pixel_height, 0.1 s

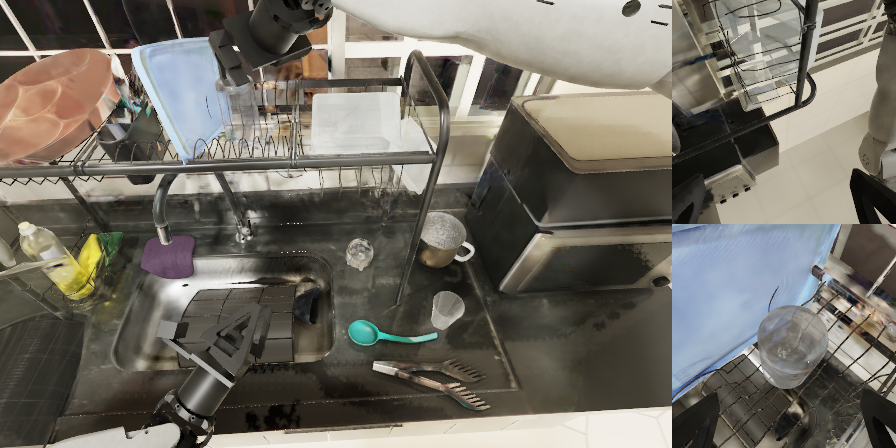R -131 222 515, -53 70 48, 68 0 74, 86. L -112 456 228, 55 -34 76, 3 -90 -43, 89. Base. Head 0 49. Camera 786, 0 75 66, 100 0 0

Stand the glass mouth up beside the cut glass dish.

R248068561501500500495 L260312330500500500501 B500500500 E500500
